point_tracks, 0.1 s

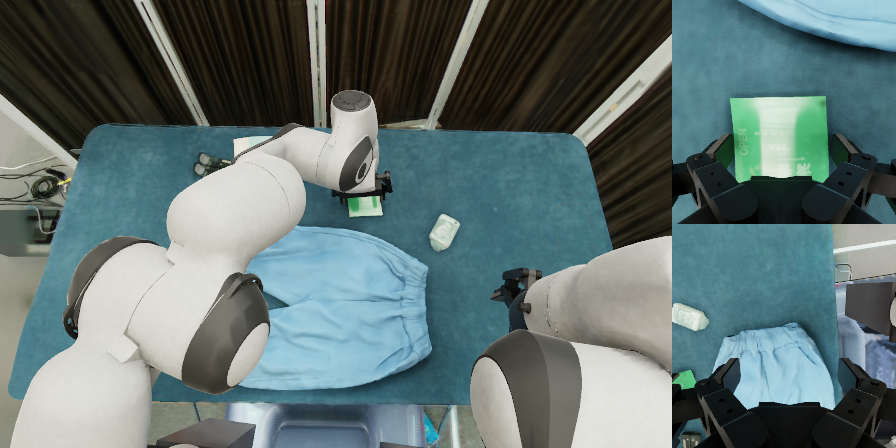R 237 154 537, -3 36 93, -15 92 -36, 85. L 68 -62 937, 12 48 87, -99 7 10, 85. Camera 865, 1 -36 -93
0: (544.9, 320.3, 0.425)
1: (498.5, 293.9, 0.555)
2: (498.7, 367.6, 0.518)
10: (359.7, 171.1, 0.833)
11: (342.4, 201.1, 0.942)
12: (383.7, 198.1, 0.931)

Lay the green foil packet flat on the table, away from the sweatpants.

10: (364.5, 170.4, 0.835)
11: (345.5, 200.4, 0.944)
12: (386.7, 197.5, 0.935)
